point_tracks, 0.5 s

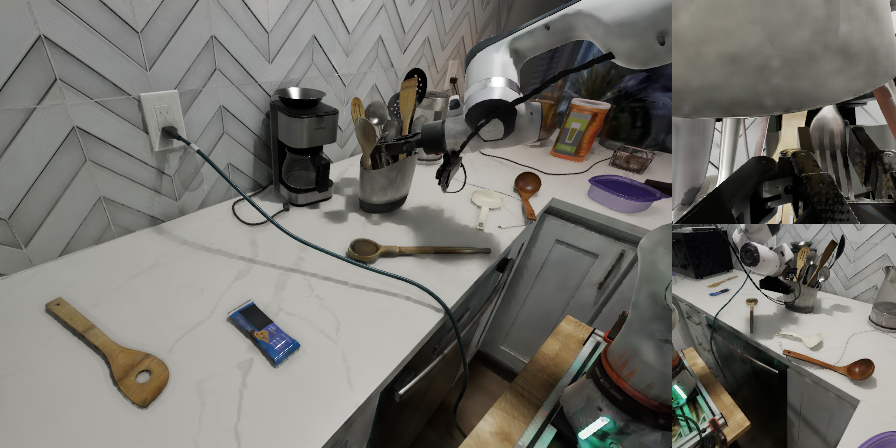R 114 -194 839, -84 4 54, -49 39 -78, 25. Camera 468, 6 -84 -54
0: (427.8, 139.1, 0.774)
1: (384.3, 145.7, 0.857)
2: (377.5, 149.5, 0.822)

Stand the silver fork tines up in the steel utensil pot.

0: (427.3, 140.9, 0.779)
1: (385.7, 146.0, 0.869)
2: (376.2, 151.4, 0.823)
